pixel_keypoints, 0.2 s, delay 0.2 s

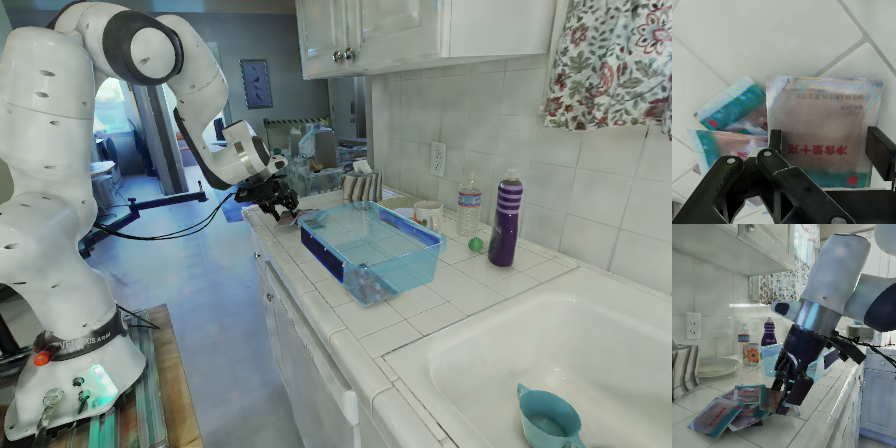R -167 -22 1114, 37 75 55, -90 14 41, 65. Camera 438, -7 -92 -38

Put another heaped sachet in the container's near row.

R436425461460473456442474460
